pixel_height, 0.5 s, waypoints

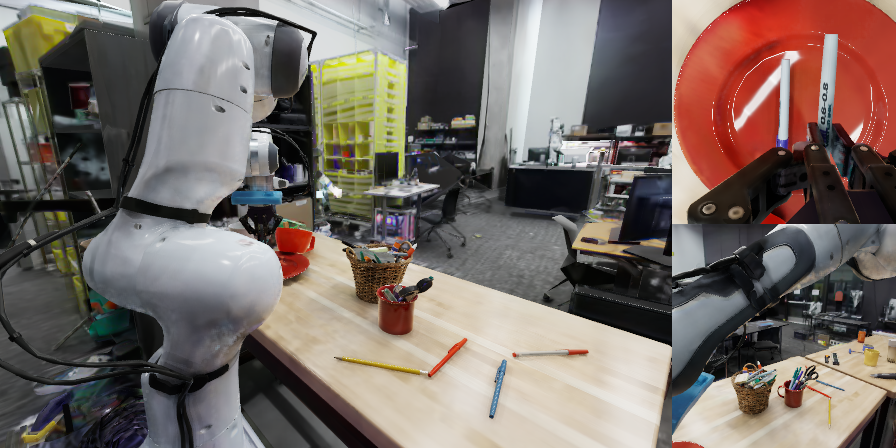R -229 303 969, -1 100 2, -100 -1 -1, 10. Camera 409, 0 24 97, 100 0 0

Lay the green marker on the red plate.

R264244099497501499490
